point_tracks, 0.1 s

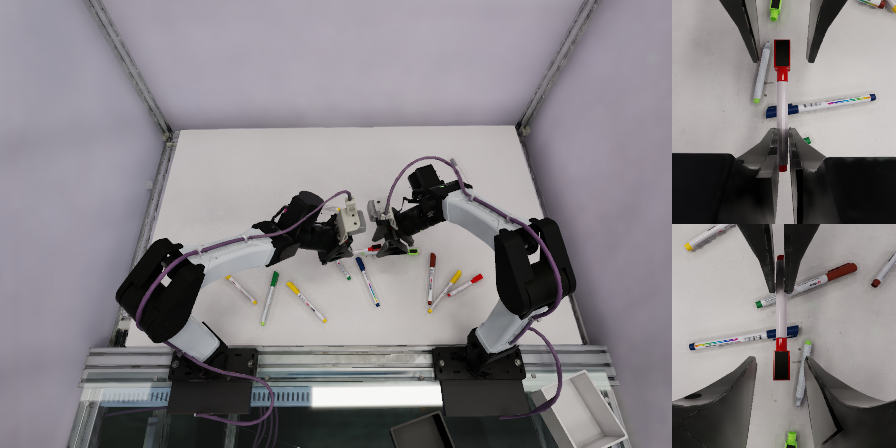R 101 53 955, -81 42 41, -19 -85 50, 40. L 33 64 951, 82 14 55, 19 84 -50, 8. Camera 960, -2 -50 -87
0: (421.6, 225.0, 0.906)
1: (380.5, 256.4, 0.941)
2: (374.6, 235.1, 0.970)
10: (307.1, 244.9, 0.885)
11: (350.9, 255.5, 0.944)
12: (348.5, 245.5, 0.958)

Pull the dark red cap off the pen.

0: (421.6, 224.9, 0.906)
1: (378.5, 249.1, 0.951)
2: (376.5, 241.9, 0.961)
10: (307.1, 244.9, 0.885)
11: (350.6, 254.1, 0.946)
12: (348.9, 246.9, 0.956)
